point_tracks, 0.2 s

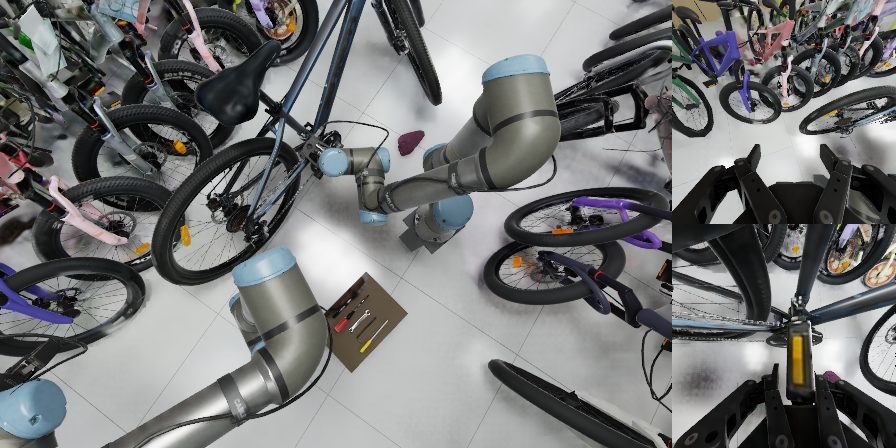R -32 -229 1201, -9 -24 97, 58 -80 -14, 42. L -593 259 671, -29 -18 94, 78 -61 13, 88. Camera 1579, 0 -20 -98
0: (329.4, 161.1, 1.085)
1: (321.8, 166.4, 1.206)
2: (332.0, 151.9, 1.197)
10: (-3.8, 394.8, 0.558)
11: (59.6, 337.3, 0.678)
12: (10.9, 373.3, 0.664)

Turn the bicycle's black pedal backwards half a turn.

0: (325.5, 167.4, 1.092)
1: (319.4, 170.7, 1.213)
2: (329.2, 156.1, 1.201)
10: (-3.5, 394.7, 0.558)
11: (59.6, 337.2, 0.678)
12: (11.0, 373.3, 0.664)
